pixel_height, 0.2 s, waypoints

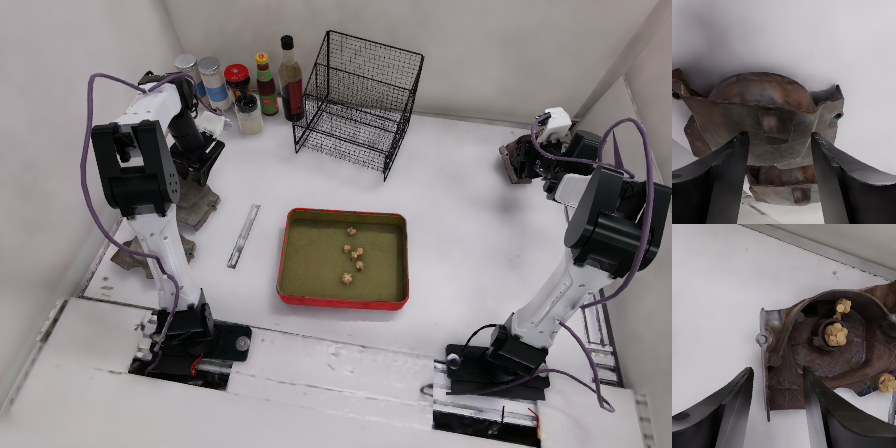R 474 737 626, -15 42 89, 97 -10 21, 40. L -330 756 570, 4 100 4, 89 -2 -46, 49. Camera 826, 1 86 50, 100 -2 0

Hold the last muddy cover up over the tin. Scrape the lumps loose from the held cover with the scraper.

R522157089500500500499 L192166120499496500495
